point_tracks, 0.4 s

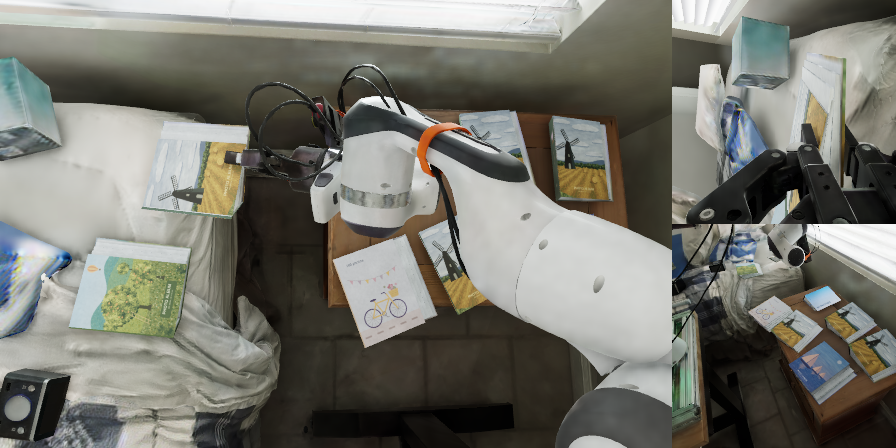R -171 -111 769, -94 -18 29, 29 4 96, 20. Camera 876, 8 -16 -98
0: (300.6, 168.9, 0.735)
1: (229.9, 156.8, 0.750)
2: (241.7, 161.1, 0.789)

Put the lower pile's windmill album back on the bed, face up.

0: (223.9, 166.8, 0.742)
1: (162.9, 162.1, 0.778)
2: (170.8, 166.5, 0.797)
